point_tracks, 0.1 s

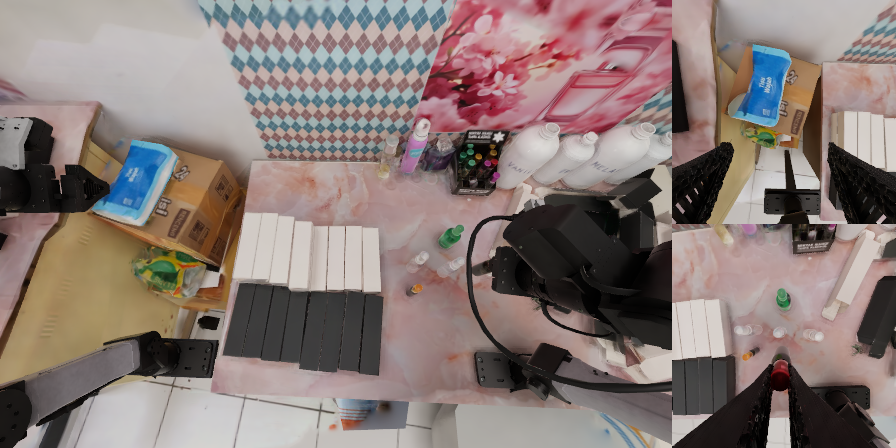R 277 70 469, 1 0 100, 99 12 -1, 15. L -431 -59 455, 3 -14 99, 100 1 -3, 94. Camera 705, -2 -36 -93
0: (553.5, 279.1, 0.349)
1: (488.5, 263.9, 0.470)
2: (509.3, 266.4, 0.469)
10: (-20.7, 189.2, 0.336)
11: (108.4, 188.5, 0.453)
12: (41.2, 188.1, 0.456)

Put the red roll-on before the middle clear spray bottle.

0: (531.8, 296.0, 0.365)
1: (483.4, 279.4, 0.485)
2: (495.1, 281.5, 0.483)
10: (-20.8, 189.2, 0.336)
11: (108.4, 188.5, 0.453)
12: (41.3, 188.1, 0.456)
